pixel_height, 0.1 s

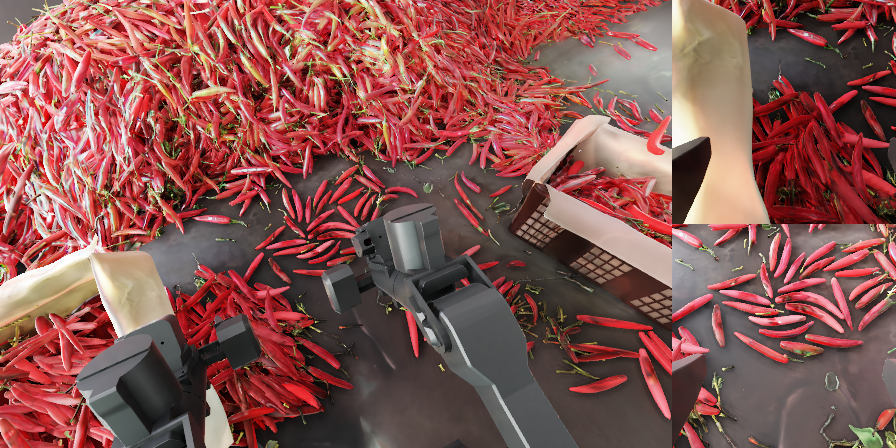R 52 467 249, -32 69 65, 90 1 44, 86. L -214 462 116, -35 62 70, 89 0 45, 86. Camera 753, 0 83 56, 100 0 0

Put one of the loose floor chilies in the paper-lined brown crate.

R394250315497506501500 L187337291
